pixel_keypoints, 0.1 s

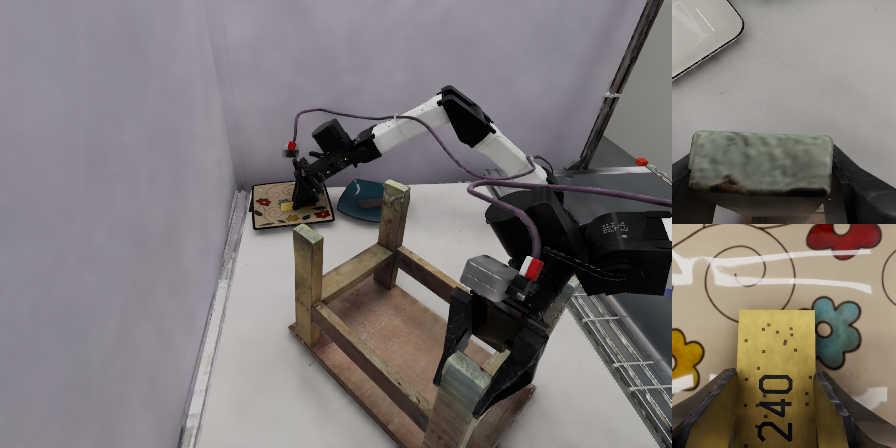R -113 -64 1080, -84 50 22, -15 -60 79, 37. L 138 184 438, -69 65 -32, -68 -43 59, 48. Camera 644, 0 -79 -61

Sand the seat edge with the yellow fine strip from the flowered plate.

R494429506456463518455457492 L681631500613734472633757530
